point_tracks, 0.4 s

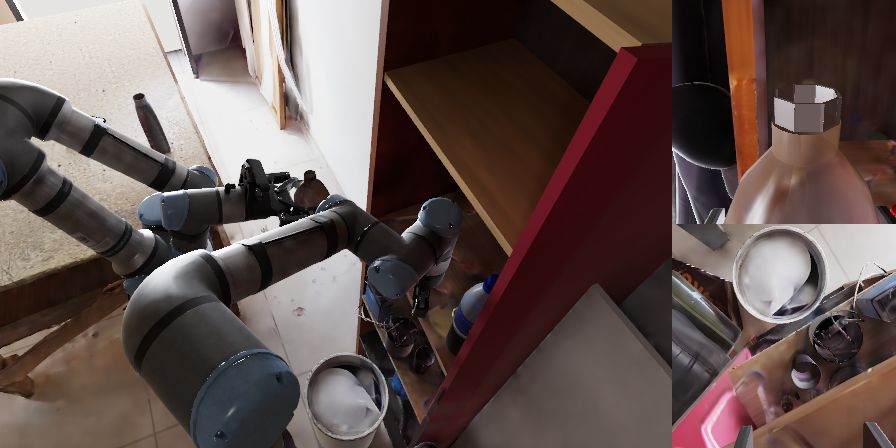R 184 172 1058, 0 60 80, 16 -79 59, 64. L -44 -62 1036, 90 -11 41, 35 75 -57, 82. Camera 1194, 0 -60 -80
0: (425.3, 272.6, 0.962)
1: (416.4, 316.7, 1.033)
2: (418.4, 284.0, 1.082)
10: (263.9, 201.3, 0.987)
11: (323.9, 213.0, 1.008)
12: (308.9, 180.4, 1.065)

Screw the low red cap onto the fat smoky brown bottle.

0: (436.0, 238.3, 1.016)
1: (426.8, 282.5, 1.088)
2: (428.3, 252.8, 1.137)
10: (263.8, 201.2, 0.987)
11: (320.8, 206.2, 1.019)
12: (311.7, 186.4, 1.054)
